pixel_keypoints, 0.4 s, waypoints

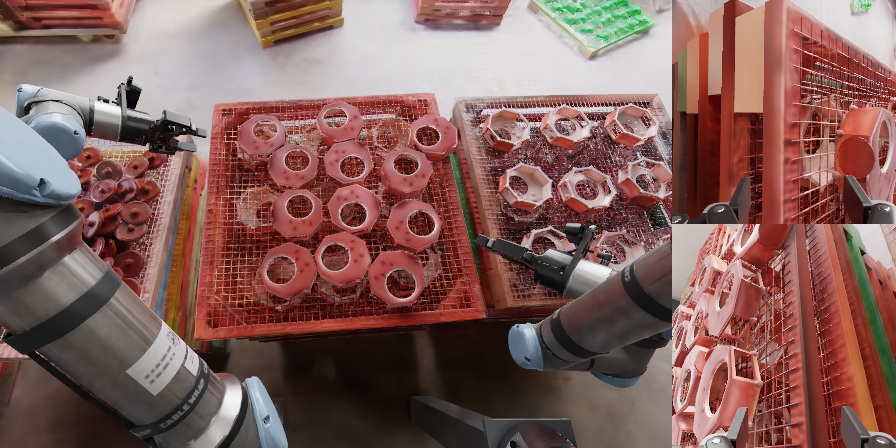R 328 42 703, -65 -33 69, 64 26 72, 66. L -347 -210 805, 73 4 68, 65 -35 -68, 67. Camera 762, 1 -39 -92

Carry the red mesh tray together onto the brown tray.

R680568551620529551632540540 L334372548389376548377398539
